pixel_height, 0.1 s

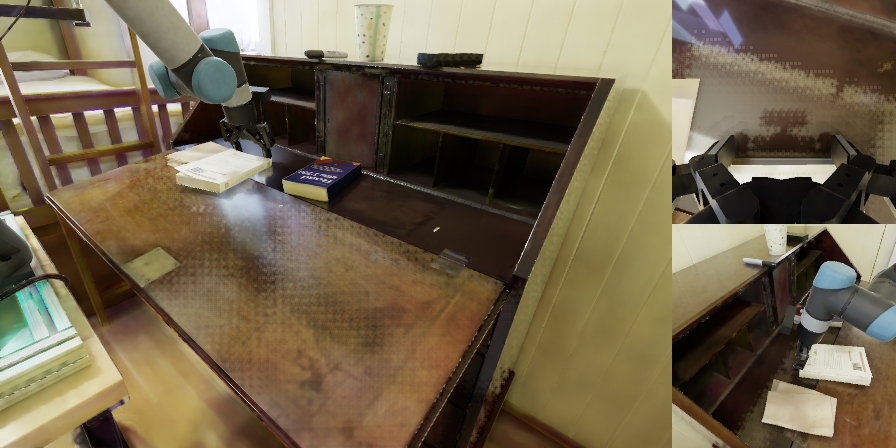R -217 277 897, 12 96 26, 92 0 -40, 84. Camera 294, 1 47 88, 100 -2 0

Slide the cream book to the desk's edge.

R250157019498500501501
